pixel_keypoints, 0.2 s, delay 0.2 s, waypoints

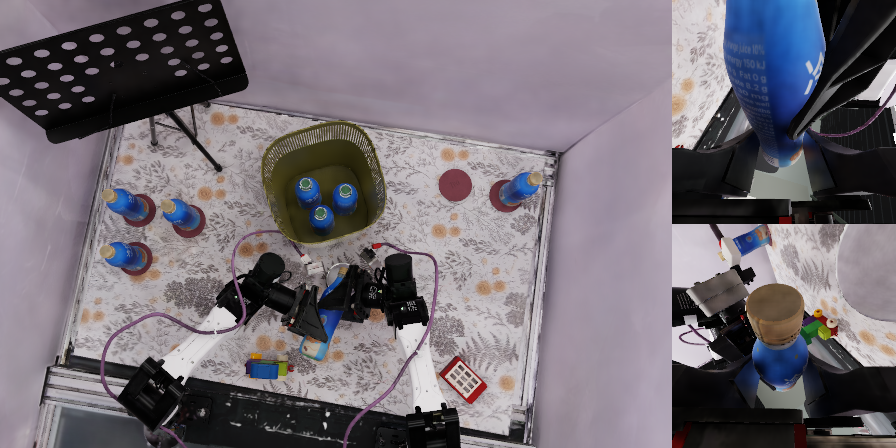R -20 184 1356, -90 -3 43, 37 45 81, 52. L -34 243 1331, 88 44 16, 28 -20 -94, 53. Camera 1547, 0 -14 -99

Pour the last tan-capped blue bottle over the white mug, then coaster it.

R541629502489618514494626490 L436634501485672512482674484
